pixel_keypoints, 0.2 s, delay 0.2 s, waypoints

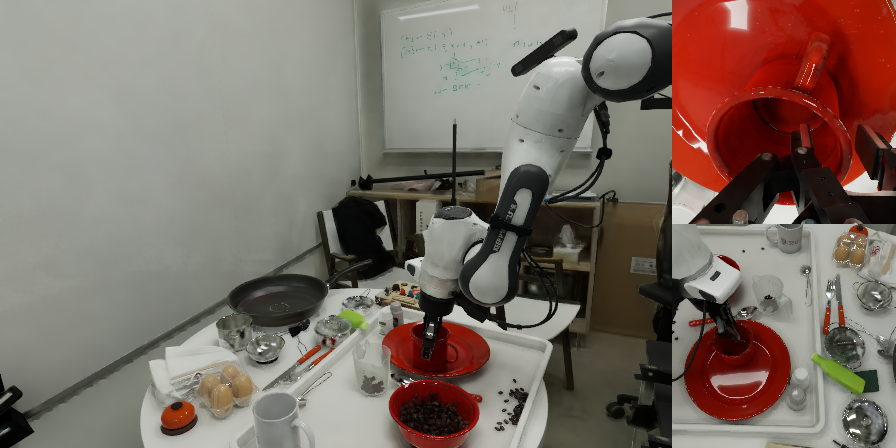R 206 282 1004, -7 90 43, -30 40 -87, 37. Camera 607, -5 -96 -26

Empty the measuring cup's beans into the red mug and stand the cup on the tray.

R597621499590675496588696502
